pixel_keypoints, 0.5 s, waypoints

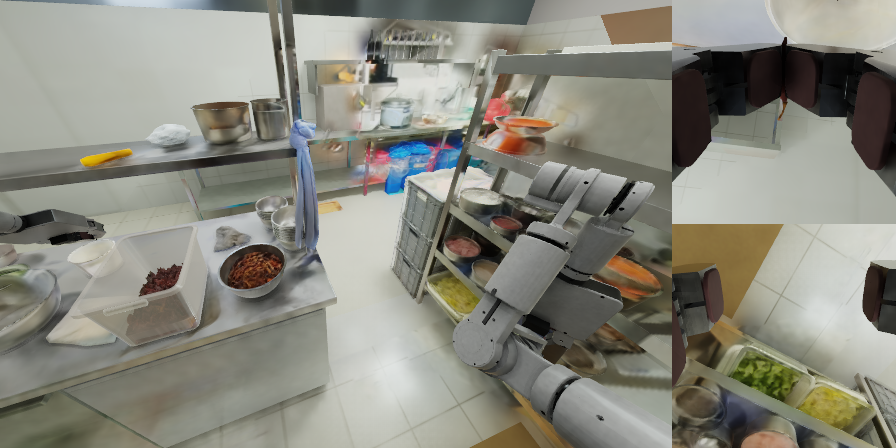R 457 330 605, 2 81 58, -75 -38 55, 101. L -903 41 857, -27 14 95, -91 30 -30, 12. Base. Camera 682, -1 -82 -58

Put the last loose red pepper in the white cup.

R692648500699710500646664500 L244539596261542581267539579 B500500500
